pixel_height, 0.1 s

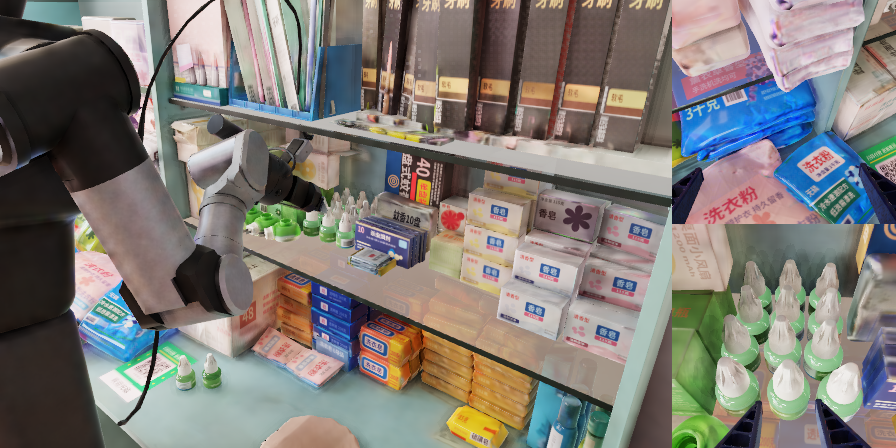R -36 386 987, 48 50 72, 83 0 -56, 35. L -607 368 1114, 72 59 38, 47 0 -88, 103. Camera 749, 0 39 92, 100 -1 0

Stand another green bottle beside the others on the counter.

R322212347500500500499
